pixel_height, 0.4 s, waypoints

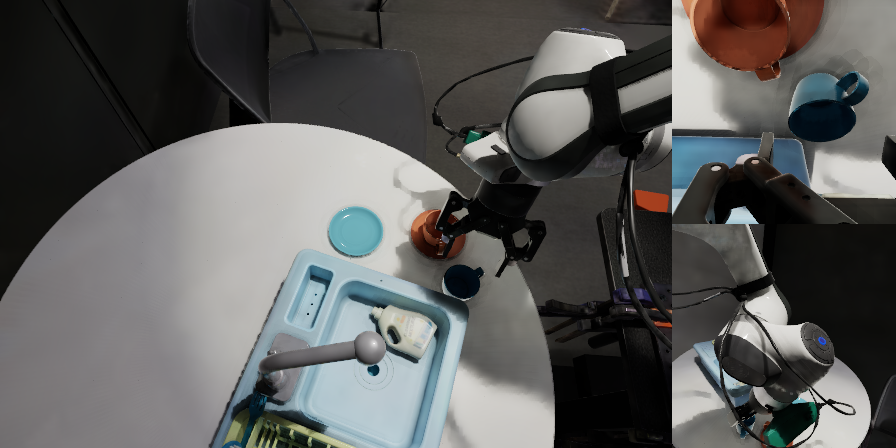R 212 642 253, -19 87 -45, 93 2 -37, 76. Camera 721, 0 89 45, 100 0 0

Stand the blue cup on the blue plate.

R459282038500499499499
